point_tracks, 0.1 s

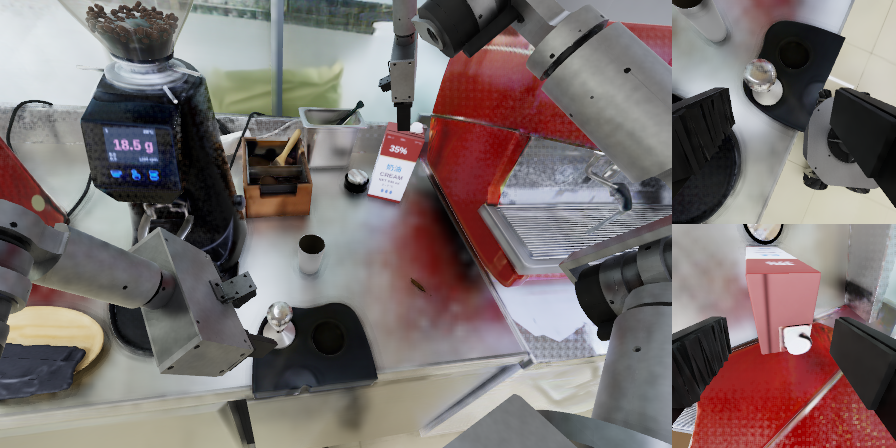R 160 -256 740, 18 57 80, 18 -82 54, 72. L -116 133 435, 30 44 85, 54 65 -53, 71. Base. Head -30 48. Camera 574, 14 -69 -71
0: (405.0, 62.9, 0.644)
1: (403.8, 126.5, 0.715)
2: (406.5, 101.3, 0.765)
10: (190.1, 301.2, 0.334)
11: (265.1, 351.0, 0.411)
12: (238.0, 296.2, 0.459)
base: (0.000, 0.000, 0.000)
head: (-0.522, 0.837)

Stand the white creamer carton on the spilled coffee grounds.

0: (404.1, 63.7, 0.646)
1: (402.9, 126.9, 0.718)
2: (405.6, 101.6, 0.767)
10: (189.9, 301.0, 0.333)
11: (265.1, 351.1, 0.410)
12: (237.9, 295.9, 0.459)
